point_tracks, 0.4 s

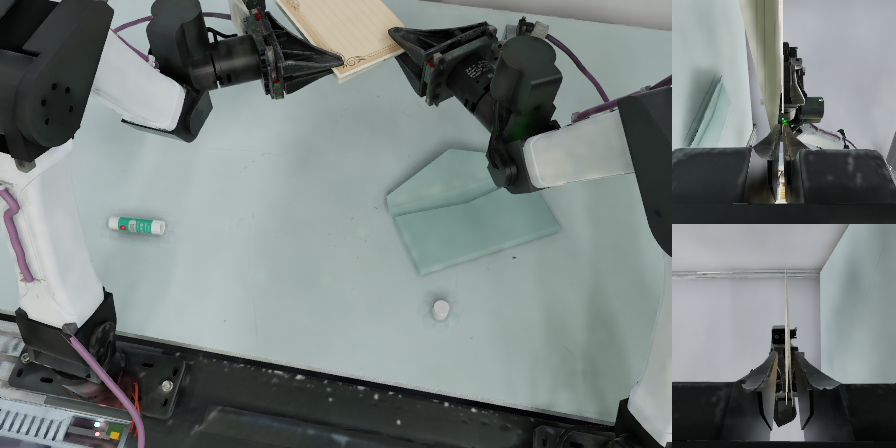R 85 -239 728, -50 -74 45, 1 51 86, 17. L -6 -208 712, 95 -26 16, 0 -51 -86, 1. Camera 689, 0 -50 -87
0: (457.0, 99.0, 0.674)
1: (402.8, 28.4, 0.712)
2: (400.3, 51.0, 0.744)
10: (238.5, 81.7, 0.693)
11: (330.9, 54.3, 0.703)
12: (331.0, 66.8, 0.721)

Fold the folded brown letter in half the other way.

0: (456.6, 100.1, 0.675)
1: (401.9, 35.6, 0.721)
2: (400.5, 47.8, 0.739)
10: (238.5, 81.7, 0.693)
11: (330.9, 54.6, 0.704)
12: (331.0, 66.5, 0.721)
